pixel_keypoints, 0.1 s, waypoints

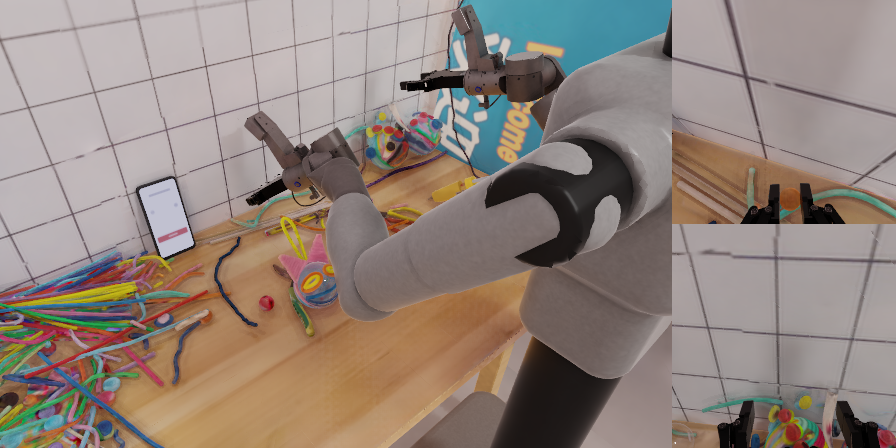R 181 -325 1082, -70 -17 70, 69 -43 58, 70. L -180 -57 1053, -67 25 70, 52 -52 68, 17. Camera 645, 0 -80 -60

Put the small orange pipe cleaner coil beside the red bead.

L434431450412453459404460470
